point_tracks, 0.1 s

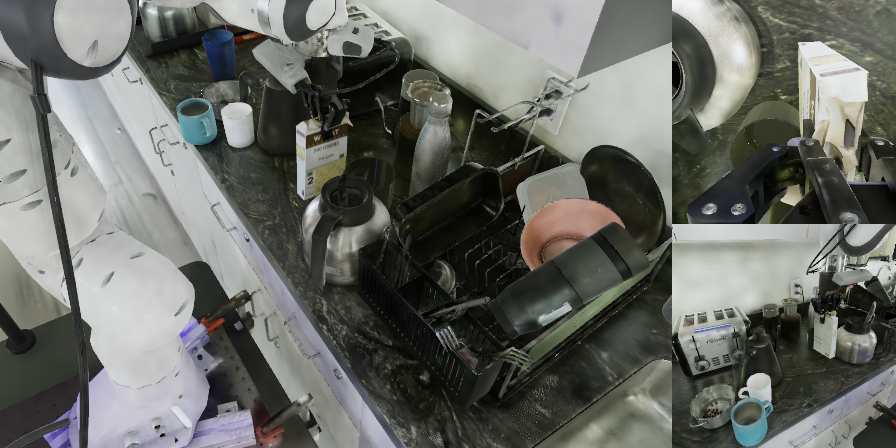R -25 -180 996, 0 70 71, -53 -60 60, 26. Camera 775, 0 -70 -71
0: (321.1, 72.2, 0.910)
1: (328.9, 135.5, 0.982)
2: (316.5, 123.4, 1.010)

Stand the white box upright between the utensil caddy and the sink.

0: (316.9, 28.8, 0.850)
1: (325.4, 99.9, 0.921)
2: (312.2, 88.0, 0.949)
